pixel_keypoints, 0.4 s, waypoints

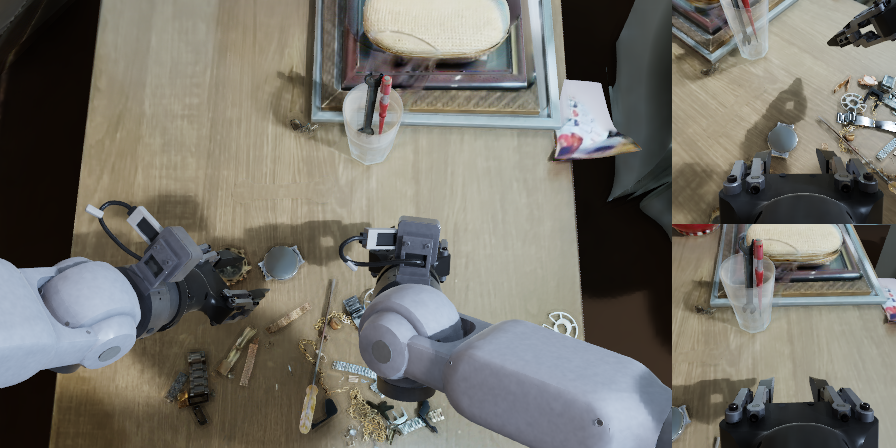R 94 10 1125, 10 -33 94, 99 7 -8, 41. L -104 64 1104, 45 -6 89, 63 73 -27, 51. Camera 1163, 0 -32 -95

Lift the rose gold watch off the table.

R599592515565598517617596520 L370619502459625486427549488
